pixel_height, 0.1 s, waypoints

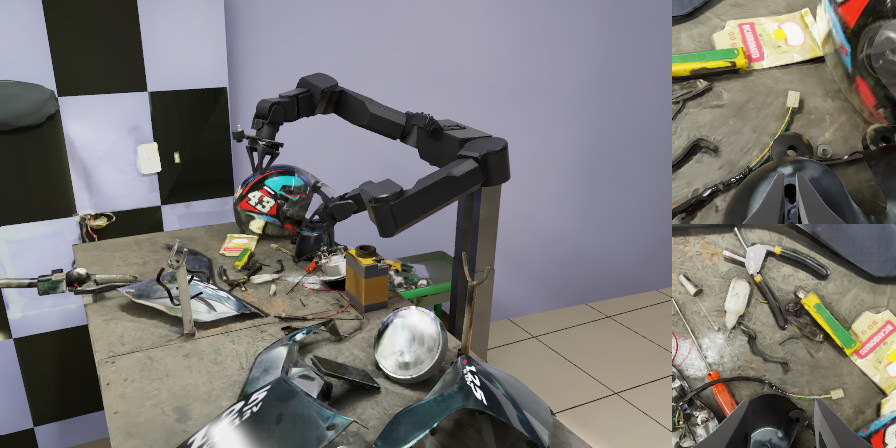R -219 481 1765, -21 96 -18, -66 0 75, 31. L -79 669 1846, -78 51 36, 35 -13 93, 5. Camera 784, 0 34 94, 100 0 0

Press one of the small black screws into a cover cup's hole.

R259170304500500499499 L311226101500500500495
